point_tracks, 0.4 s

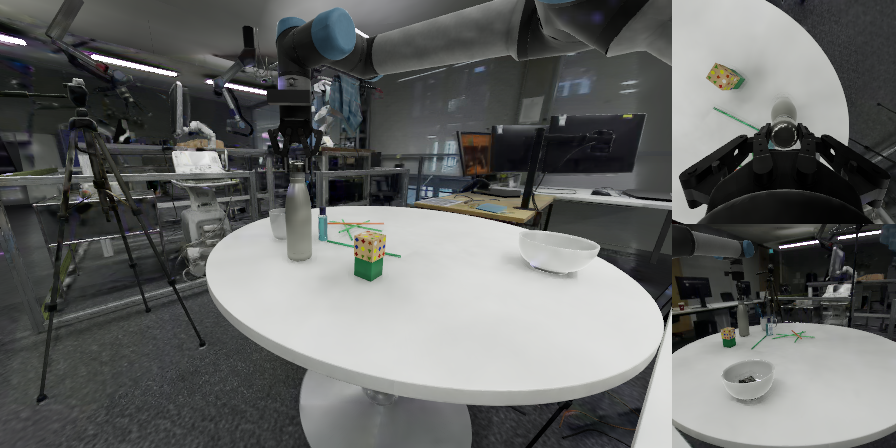R -100 -149 607, -1 96 27, -100 -2 2, 42. Camera 270, 1 -97 -26
0: (295.5, 114.7, 0.575)
1: (309.0, 166.0, 0.607)
2: (284.9, 165.6, 0.608)

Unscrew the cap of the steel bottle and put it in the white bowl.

0: (295.0, 102.5, 0.568)
1: (300.8, 154.9, 0.600)
2: (292.3, 154.8, 0.600)
